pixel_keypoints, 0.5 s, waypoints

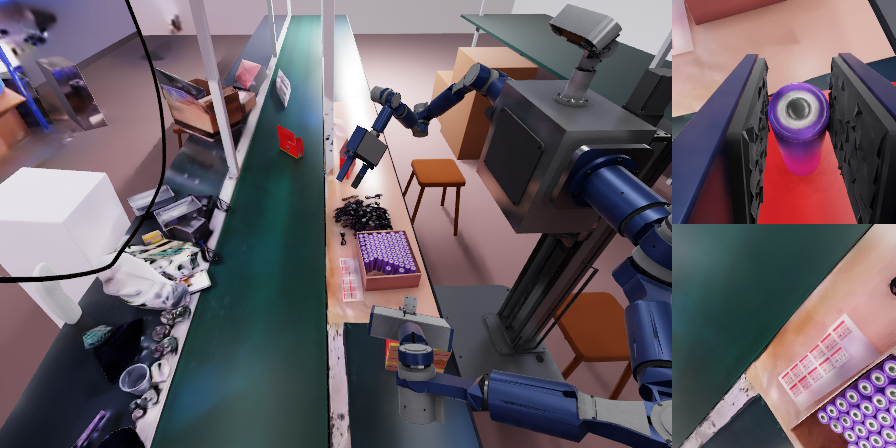R 41 -147 1145, -49 86 16, 56 17 81, 85. L 163 212 790, 15 7 99, 98 15 -16, 18. Camera 887, 0 -75 -66

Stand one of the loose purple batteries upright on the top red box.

R530390500503429496521443504 L572654506573637507565634503
